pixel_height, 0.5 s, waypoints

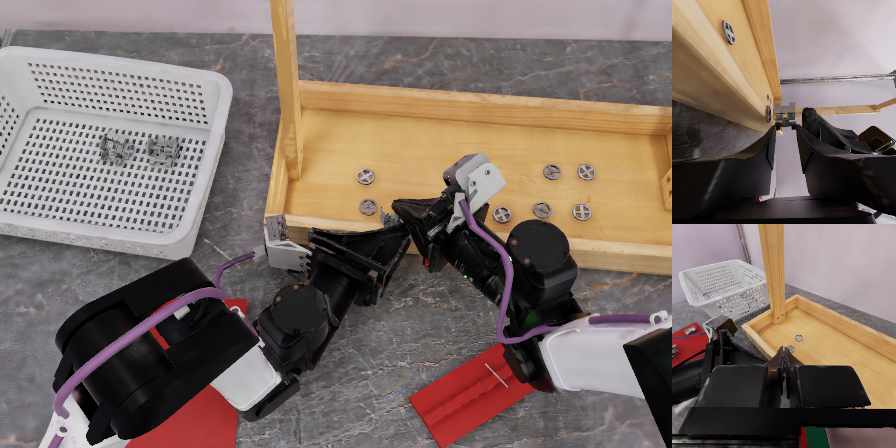R 78 720 411, -65 5 76, 76 1 65, 1. L 73 762 390, 48 2 88, 2 -100 2, 31. Camera 841, 0 88 47, 100 0 0

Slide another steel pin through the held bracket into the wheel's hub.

R407208123500500500509 L397238078500500501469
